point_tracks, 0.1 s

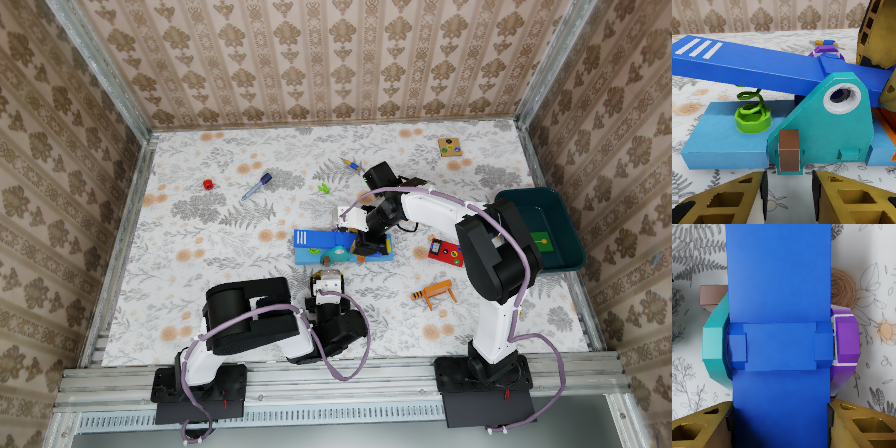R 44 40 986, -52 44 74, -4 -87 50, 43. L -21 121 965, -4 -76 64, 100 -5 1, 24. Camera 939, -2 -49 -87
0: (383.6, 218.2, 0.898)
1: (354.8, 251.9, 0.970)
2: (353.3, 229.0, 1.002)
10: (328.6, 320.5, 0.888)
11: (336.3, 274.1, 0.965)
12: (317.9, 275.0, 0.965)

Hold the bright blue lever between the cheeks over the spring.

0: (383.7, 218.1, 0.897)
1: (354.8, 249.1, 0.973)
2: (353.7, 231.5, 0.998)
10: (328.6, 320.5, 0.888)
11: (336.0, 274.1, 0.965)
12: (318.0, 275.0, 0.965)
